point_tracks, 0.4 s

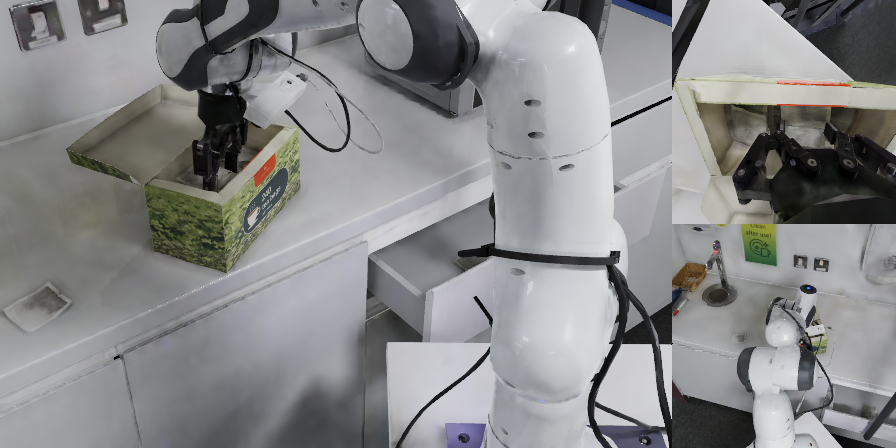R -179 -67 1286, -10 82 57, -36 50 -79, 67. Camera 784, 0 -81 -59
0: (222.3, 111.7, 1.218)
1: (233.7, 168.2, 1.321)
2: (207.6, 194.0, 1.252)

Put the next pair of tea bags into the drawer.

0: (228.3, 80.9, 1.180)
1: (222.6, 143.7, 1.270)
2: (208.0, 157.0, 1.232)
